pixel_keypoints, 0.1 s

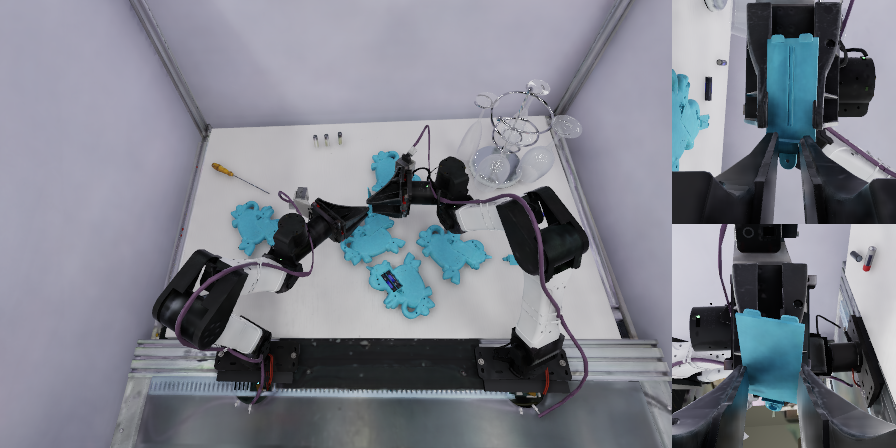R 86 -50 889, -99 -4 13, 8 54 84, 27. L 60 -29 879, 72 -59 37, -5 -57 -82, 14. Camera 934, -6 -49 -87

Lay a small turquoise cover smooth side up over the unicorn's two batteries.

R587472501536466514536472488 L488528500525472493525491506
